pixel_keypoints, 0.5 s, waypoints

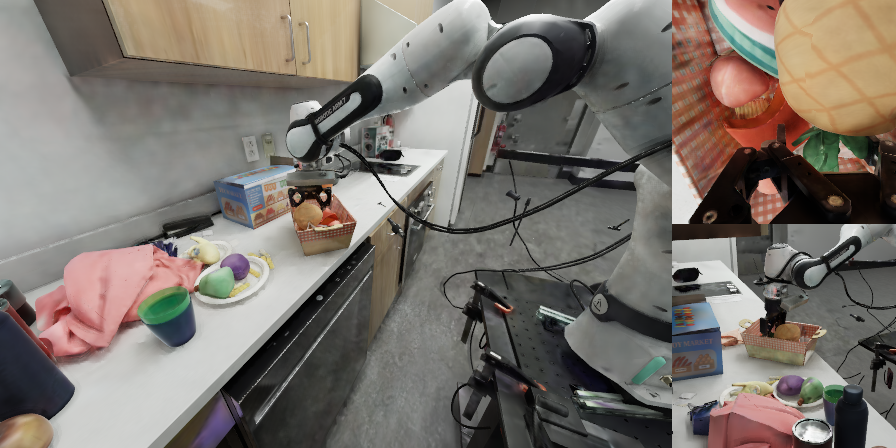R -85 -31 792, 0 86 52, -100 4 -7, 65. Camera 399, -4 -89 -46

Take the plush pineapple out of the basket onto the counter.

R473439503478488499469487504
